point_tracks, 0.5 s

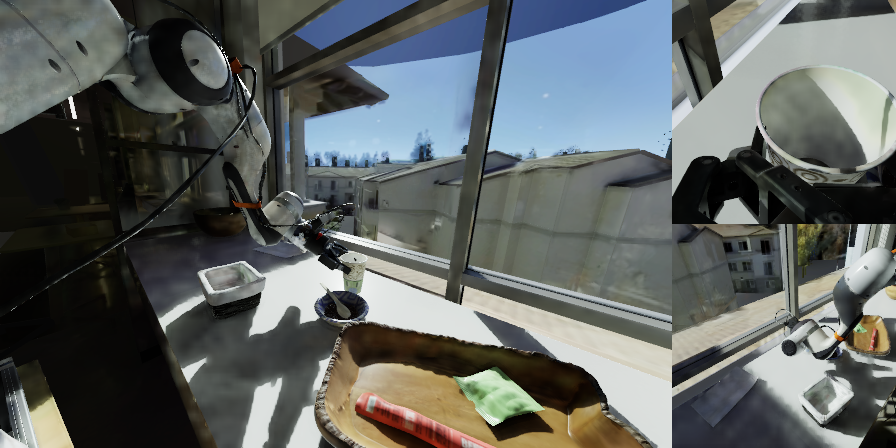R 55 140 700, 84 53 -15, -29 21 -93, 83. Camera 388, 2 -97 -22
0: (322.5, 246.7, 0.718)
1: (356.0, 260.9, 0.748)
2: (349.1, 273.3, 0.652)

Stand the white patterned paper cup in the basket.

0: (304.6, 214.1, 0.676)
1: (341.1, 230.9, 0.703)
2: (330.3, 239.3, 0.608)
